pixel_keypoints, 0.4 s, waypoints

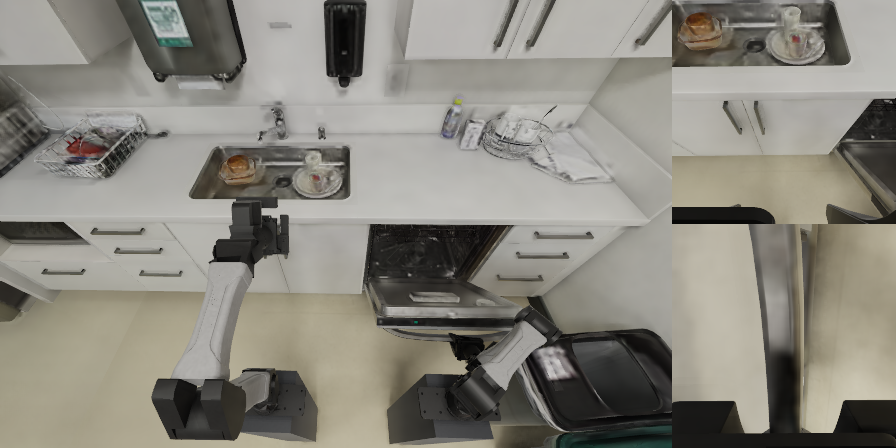R 464 459 1110, 6 -18 98, 1 98 18, 20. L -179 58 766, 4 -17 98, 100 1 -4, 74. Camera 855, -2 -64 -77

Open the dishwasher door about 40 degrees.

R625700496612668498612674495 L423549500
